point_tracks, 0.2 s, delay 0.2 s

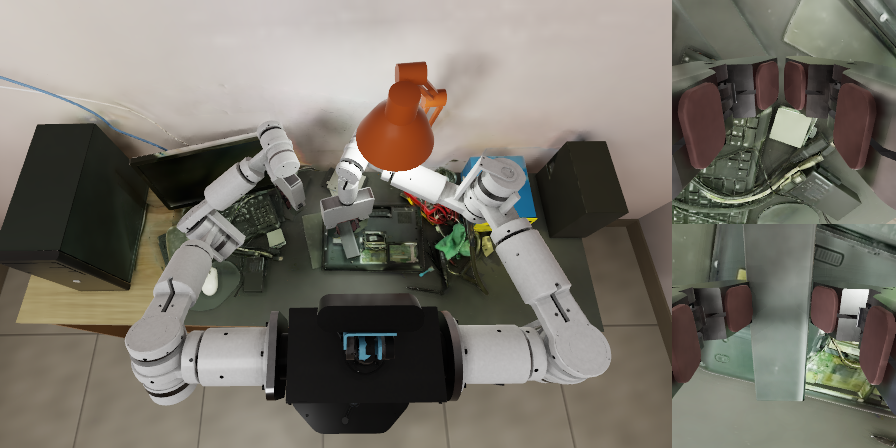R 35 23 1355, 1 34 94, 97 -23 7, 45. L -153 -57 1349, 1 38 93, 60 74 -31, 19. Camera 1338, -1 -38 -93
0: (346.3, 218.7, 1.242)
1: (337.1, 232.6, 1.353)
2: (354.6, 228.5, 1.357)
10: (288.3, 192.7, 1.238)
11: (295.9, 212.0, 1.343)
12: (289.6, 204.0, 1.355)

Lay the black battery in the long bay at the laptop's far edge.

0: (352.5, 212.5, 1.252)
1: (344.4, 229.5, 1.359)
2: (358.4, 219.7, 1.371)
10: (293.1, 191.7, 1.242)
11: (303.0, 215.0, 1.341)
12: (294.3, 198.4, 1.367)
